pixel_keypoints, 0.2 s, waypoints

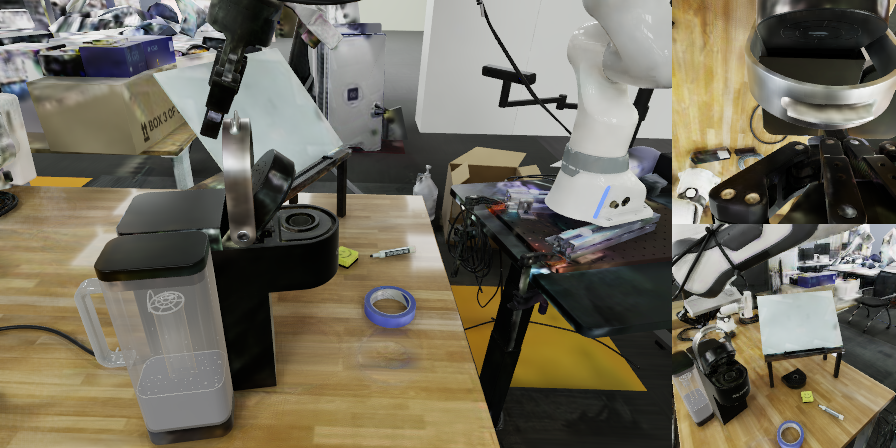R -157 -122 546, -39 82 42, 17 51 -84, 2. Camera 590, 1 -87 -49

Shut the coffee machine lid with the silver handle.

R450212526430353533431362526
